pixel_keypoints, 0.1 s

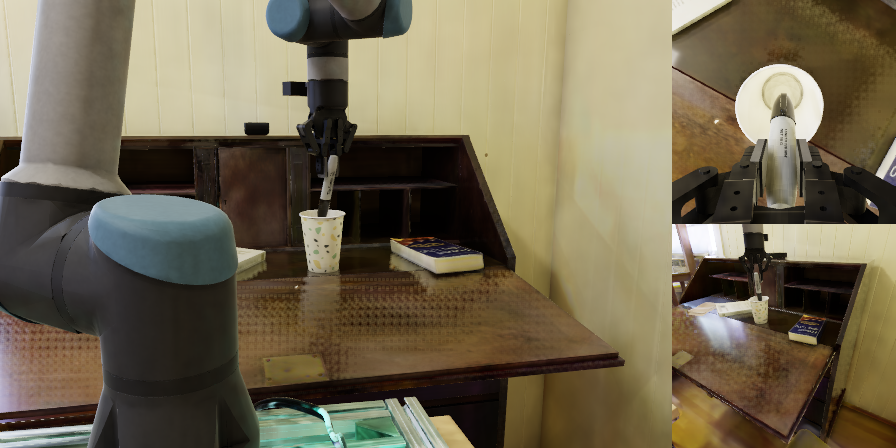R -15 -107 1030, 0 98 18, 74 -12 66, 19. Camera 280, 0 -98 -18

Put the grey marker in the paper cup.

R491335504486432509495432497
